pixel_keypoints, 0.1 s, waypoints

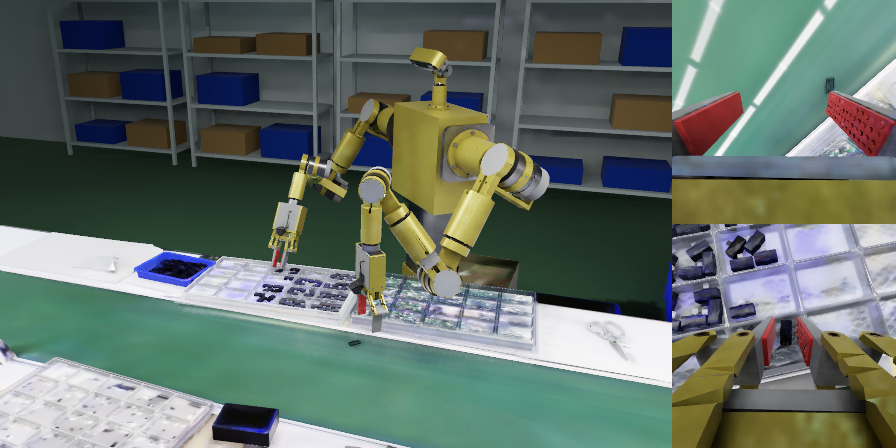R -189 130 2036, -23 97 -11, -89 -16 44, 24. L 82 246 1534, 0 94 35, -34 -33 88, 83. Camera 870, 0 -94 -34

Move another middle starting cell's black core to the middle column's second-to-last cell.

R453505501451560500438556502 L534582500525633500541662500
